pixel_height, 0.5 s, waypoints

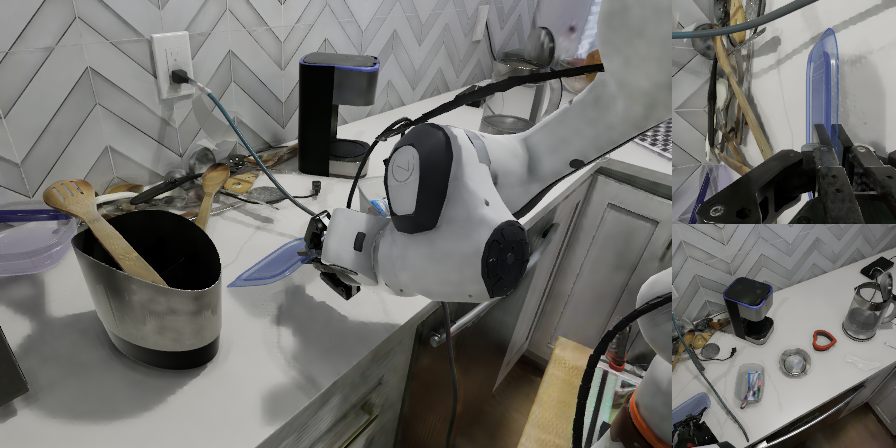R -23 396 551, -54 50 68, 42 86 -30, 8. Camera 455, 3 52 85, 100 -5 0

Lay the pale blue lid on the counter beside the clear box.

R304257056501498502492
